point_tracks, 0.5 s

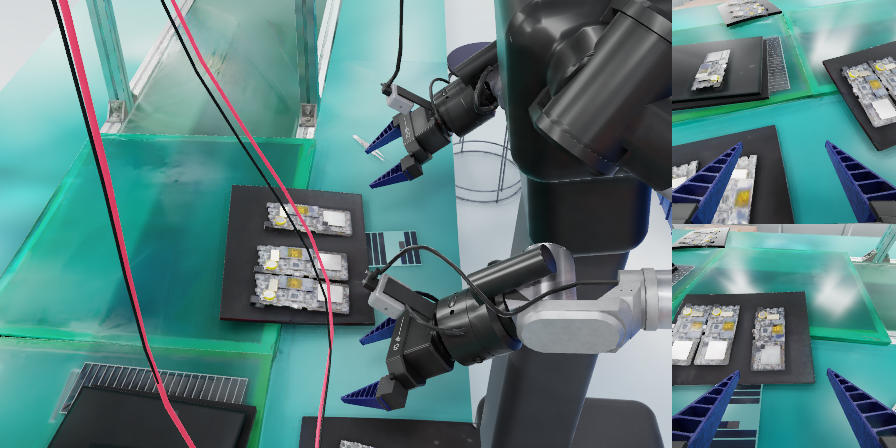R 64 -104 1348, -82 46 34, -4 -64 77, 103. L 28 191 1005, -78 34 52, 25 -58 77, 103. Camera 891, -2 -78 -63
0: (429.8, 132.2, 1.308)
1: (374.7, 186.6, 1.301)
2: (369.3, 146.4, 1.396)
10: (433.5, 344.0, 0.944)
11: (367.0, 335.2, 1.053)
12: (345.6, 403.0, 0.958)

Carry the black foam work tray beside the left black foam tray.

0: (411.8, 122.8, 1.337)
1: (359.0, 167.7, 1.347)
2: (356.4, 155.6, 1.390)
10: (404.7, 328.4, 0.955)
11: (344.3, 336.1, 1.049)
12: (335.3, 366.1, 1.016)
